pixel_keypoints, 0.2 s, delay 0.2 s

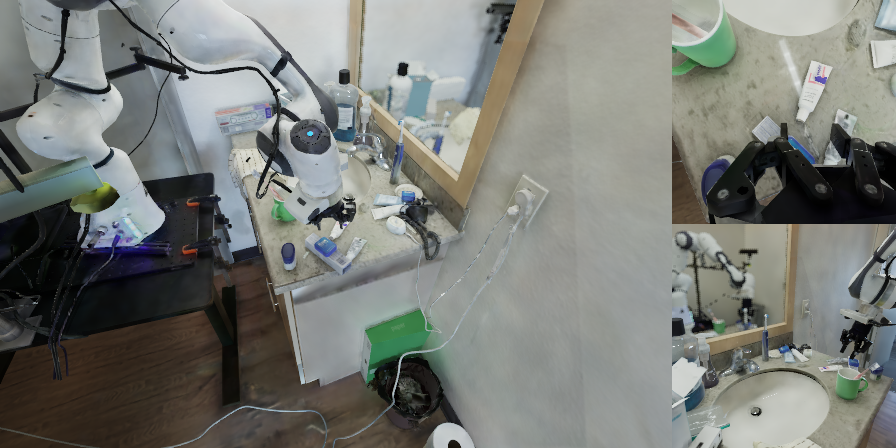R -15 3 834, 7 43 90, 100 -6 -6, 54. Camera 658, 1 -72 -69

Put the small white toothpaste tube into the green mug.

R490470515485497521508502510
